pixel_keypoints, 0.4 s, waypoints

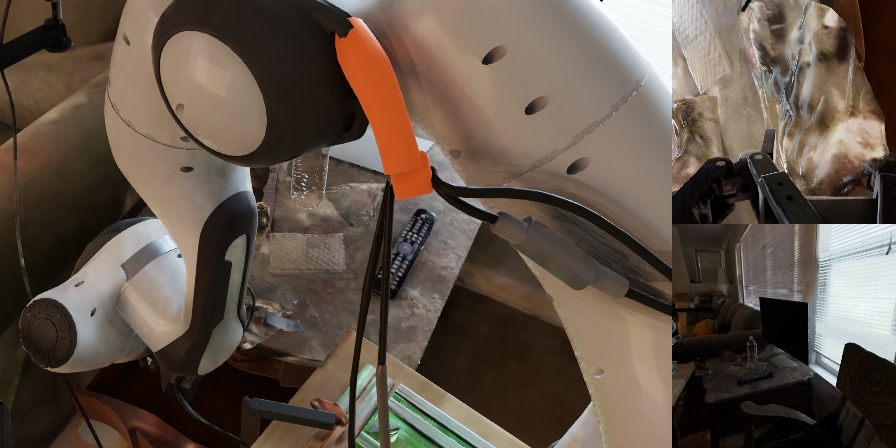R -206 137 961, 21 9 97, -41 91 0, 53. Camera 875, 10 -67 -73

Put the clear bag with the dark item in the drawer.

R319664476356687474343716462
